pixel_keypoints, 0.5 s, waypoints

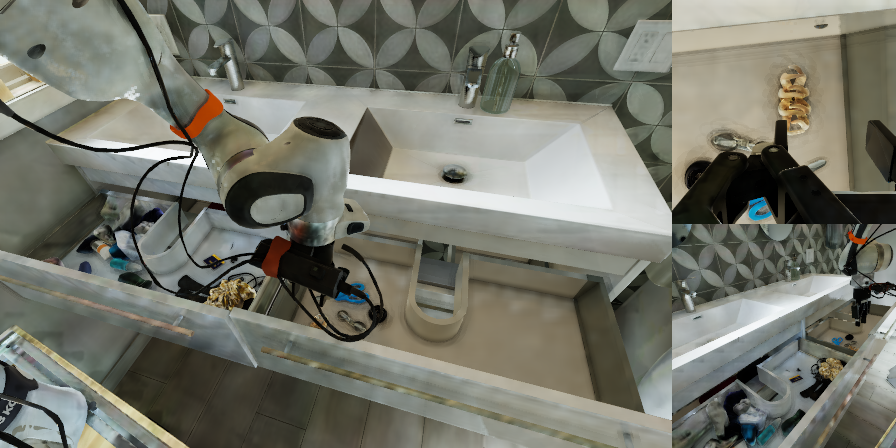R -52 138 636, -9 78 62, -92 -31 26, 55. Camera 450, -6 -70 -71

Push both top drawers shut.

R383602228411660317373632299
